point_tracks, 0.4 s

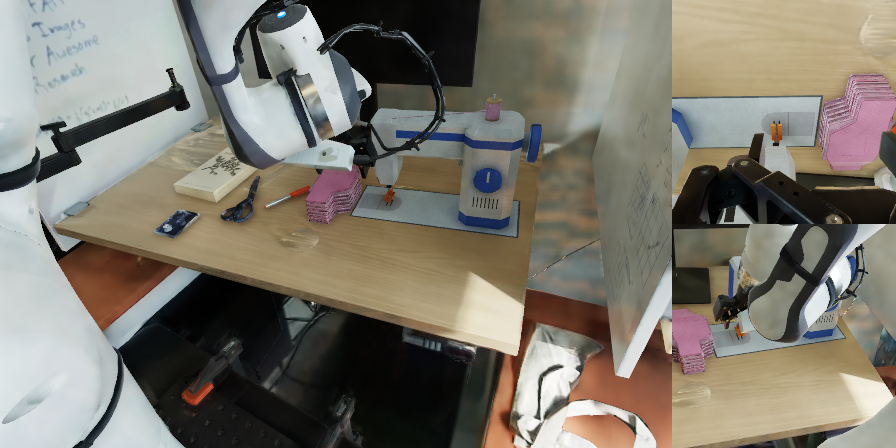R 14 -100 828, 24 48 84, -93 -13 34, 88. Camera 610, -11 -79 -60
0: (327.1, 132.4, 0.727)
1: (369.3, 175.3, 0.809)
2: (317.8, 170.6, 0.846)

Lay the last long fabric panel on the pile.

done
